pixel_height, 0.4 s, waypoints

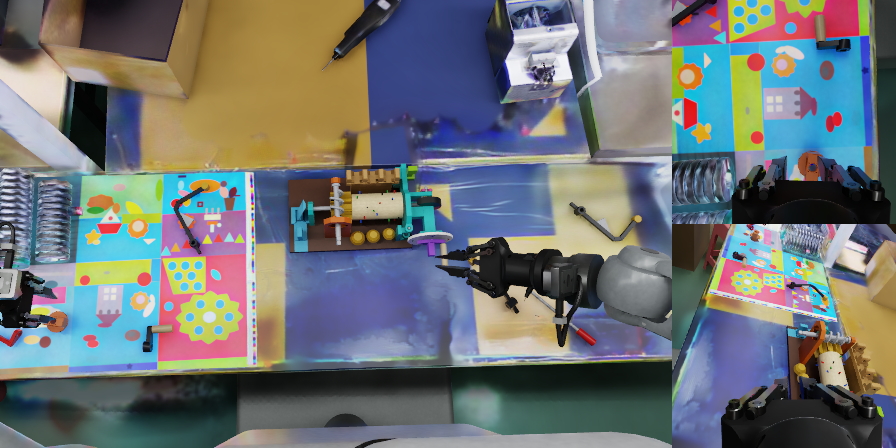R 175 947 194, -72 66 22, -2 -34 94, 15. L -510 1044 129, 8 100 -1, 1 -1 -100, 37. Camera 1135, 0 96 26, 100 0 0

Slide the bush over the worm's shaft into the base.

R441262188500500500501 L038315089501507505501
